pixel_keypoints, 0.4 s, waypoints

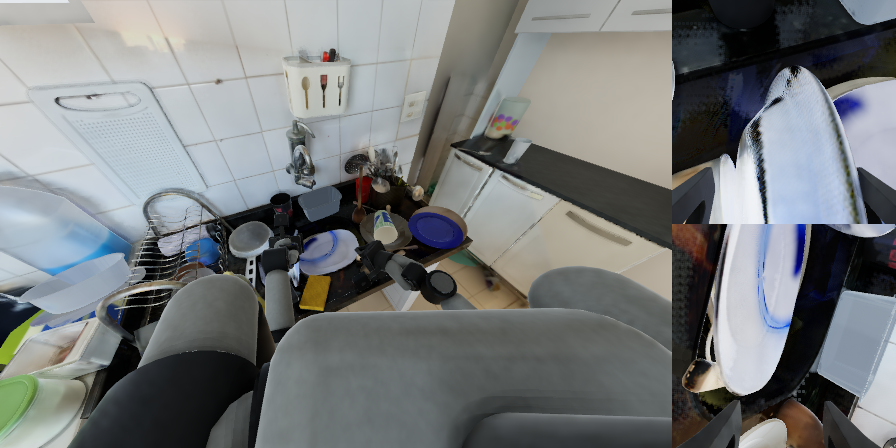R 82 100 628, -54 -6 84, -48 -79 -37, 39. L -172 65 705, -6 -11 99, 99 -11 5, 66. Base. Camera 609, -4 -70 -72

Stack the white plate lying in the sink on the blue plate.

R545567518523569514515545520 L448537500467524500442528500
